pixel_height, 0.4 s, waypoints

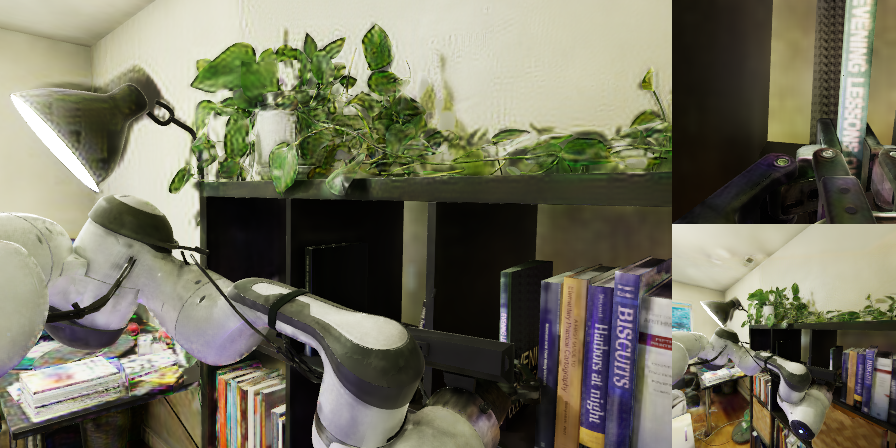R 256 240 653, 60 -17 78, 79 -4 -61, 14. Camera 346, 0 7 100, 100 -1 0

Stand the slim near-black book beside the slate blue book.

R513372111505511499486
